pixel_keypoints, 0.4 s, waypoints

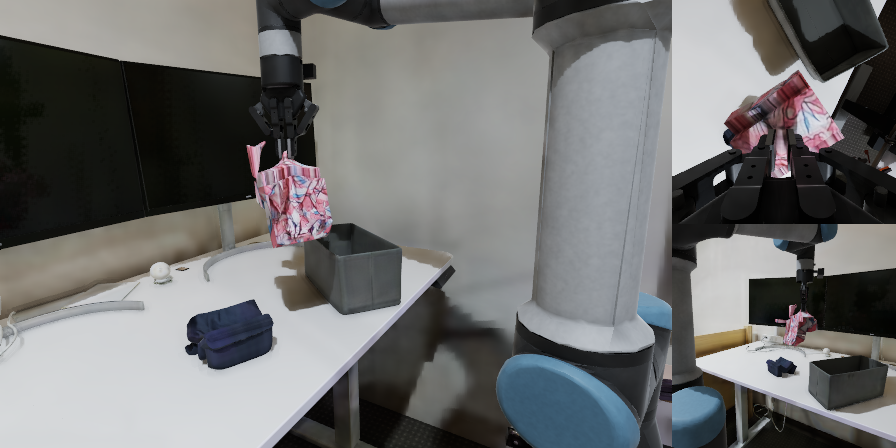R -93 -140 698, 3 98 22, 98 1 -18, 9. Camera 366, -3 -97 -22

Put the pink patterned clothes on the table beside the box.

R353253172355394183370394190
